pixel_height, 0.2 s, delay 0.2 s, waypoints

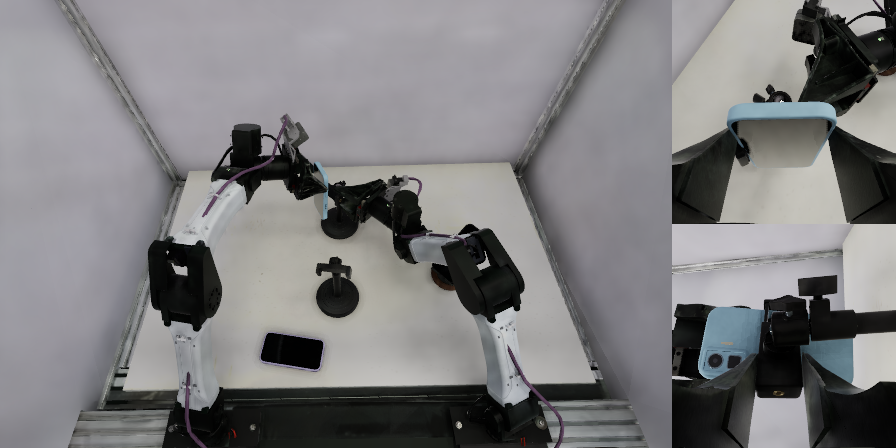R -6 729 598, -73 -1 68, -8 99 -7, 35. L -62 670 607, 90 29 33, 38 -11 -92, 76. Camera 904, -2 82 57, 100 2 0

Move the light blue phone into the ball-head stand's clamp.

R346207177500506498465 L312173234502496503460
